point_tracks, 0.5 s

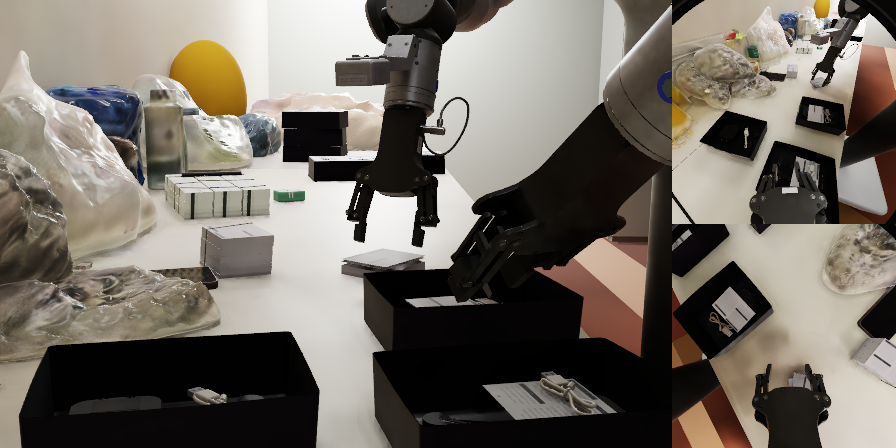R 58 8 881, -15 98 -14, -86 -6 50, 62. L 92 28 468, -37 55 75, 87 -9 49, 33. Camera 228, 0 -98 -18
0: (403.7, 125.9, 0.898)
1: (423.5, 233.9, 0.860)
2: (356.3, 229.5, 0.901)
10: (625.9, 142.5, 0.378)
11: (528.8, 266.2, 0.481)
12: (458.4, 277.4, 0.455)

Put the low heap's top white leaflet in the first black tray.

0: (404.9, 129.4, 0.964)
1: (413.7, 232.1, 0.934)
2: (361.7, 224.5, 0.985)
10: (626.2, 142.2, 0.378)
11: (528.8, 266.2, 0.481)
12: (458.5, 277.4, 0.455)
